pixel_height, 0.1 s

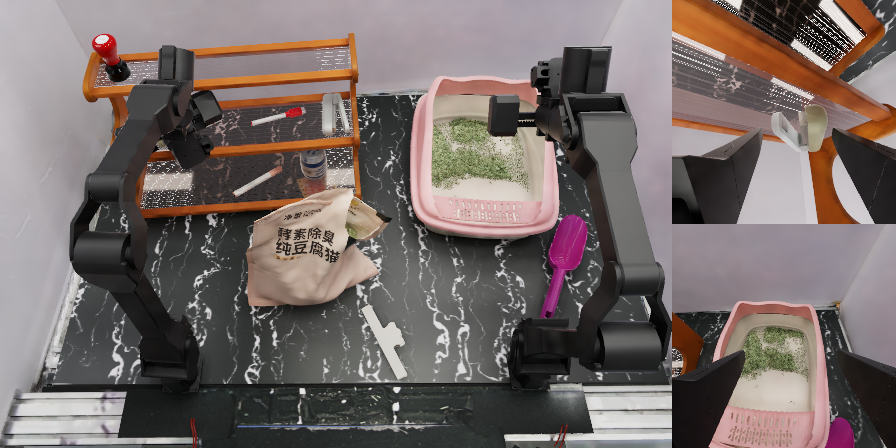R 304 659 622, 2 62 78, 100 0 -2, 86. L -357 760 691, -38 78 50, -82 -4 -57, 62. Camera 951, -4 85 53, 100 4 0

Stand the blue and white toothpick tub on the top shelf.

R537109292500500500500 L168131191500502501501
